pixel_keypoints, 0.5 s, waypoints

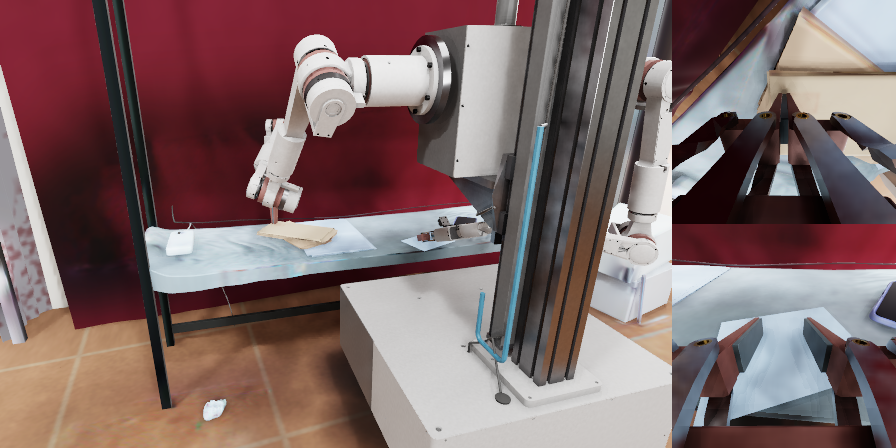R 302 42 1406, -33 10 94, 93 -12 34, 46. L -214 -17 1476, 0 94 34, 93 13 -35, 0. Camera 530, 0 -94 -34

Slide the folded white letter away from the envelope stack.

R622520481593526483608522481 L437443500
